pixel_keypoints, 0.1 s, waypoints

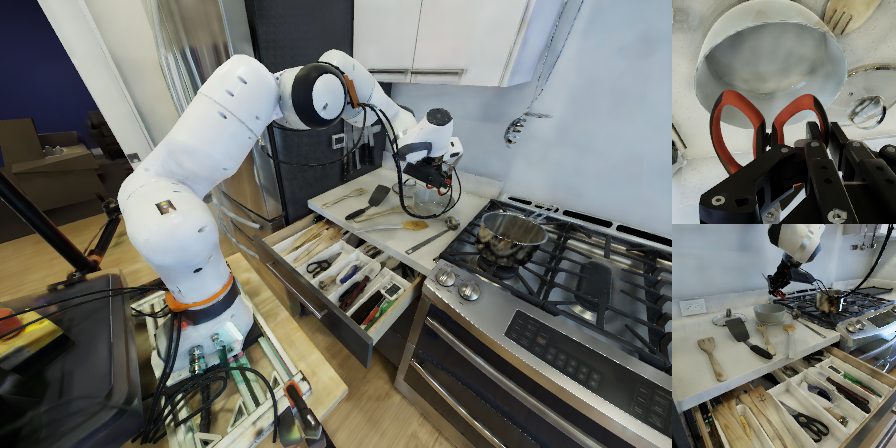R 385 -180 936, 29 35 89, -74 -50 44, 8. Camera 567, -2 -81 -58

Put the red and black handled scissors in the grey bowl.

R593412525591438526588435520
